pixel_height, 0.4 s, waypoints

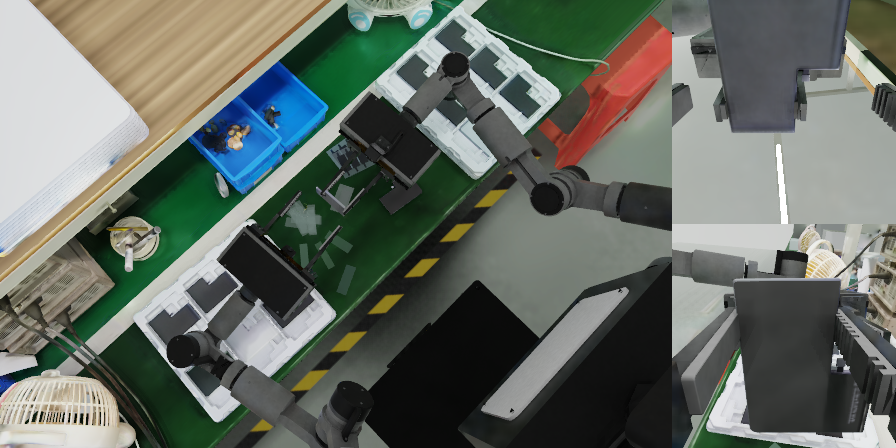R 3 916 278, -66 13 -74, -75 -7 66, 42. L -35 943 258, 64 -26 72, -75 -7 65, 86. Camera 1187, 0 97 25, 100 0 0

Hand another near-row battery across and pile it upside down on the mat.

R338199270500500500489 L307221256500500501499
